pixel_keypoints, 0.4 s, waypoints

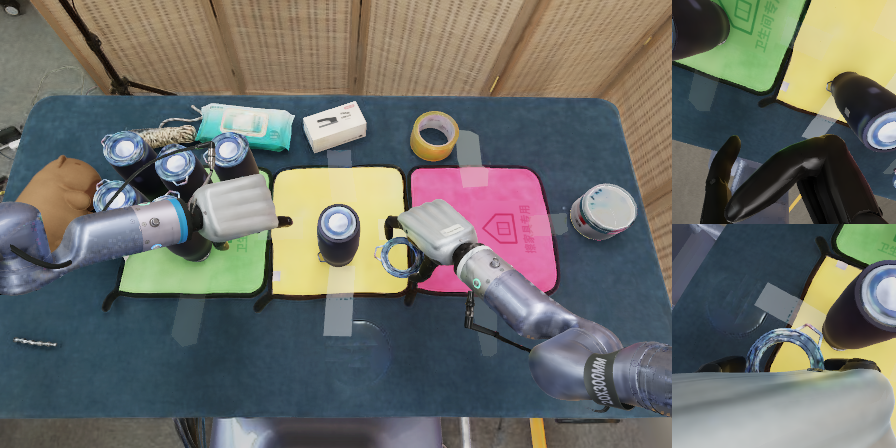R 111 52 713, -40 52 75, -45 -83 33, 68, tips -10 88 128, -20 143 143, -27 81 91, -40 84 74, -56 80 64. L -130 13 683, 8 53 85, 93 -35 13, 86, tips 21 76 136, 33 148 144, 34 79 85, 49 83 74, 61 81 59. Camera 865, 0 -35 -94

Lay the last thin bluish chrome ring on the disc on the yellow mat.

R606466486571556491551496487t500499501i500500500 L397443501452494501384531499t500500500i500500500
